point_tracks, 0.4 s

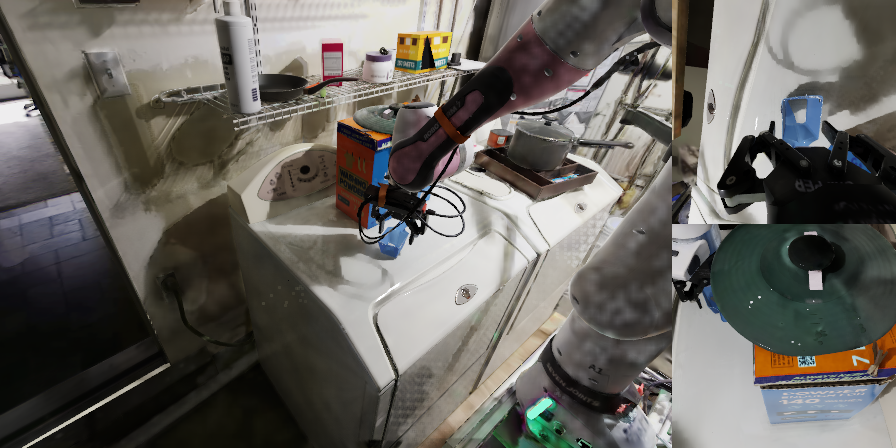R 159 35 871, -2 81 58, -85 -32 41, 82. Camera 564, 2 -82 -58
0: (402.0, 198.6, 0.802)
1: (414.0, 243.8, 0.850)
2: (378.4, 231.0, 0.893)

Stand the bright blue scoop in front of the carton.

0: (409.2, 169.7, 0.747)
1: (423.2, 220.2, 0.794)
2: (382.3, 207.2, 0.838)
